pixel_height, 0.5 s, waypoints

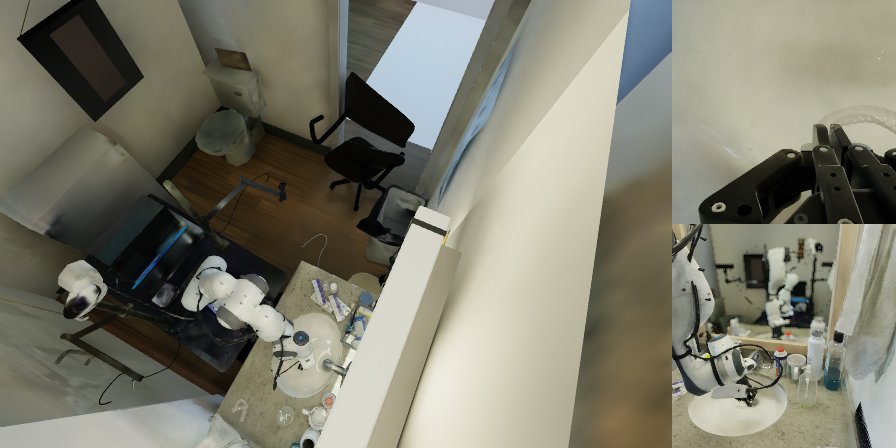R -156 1825 85, 0 97 -24, 37 22 90, 8. Camera 1782, 0 90 44, 100 0 0

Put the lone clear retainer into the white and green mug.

R308358042492422502492
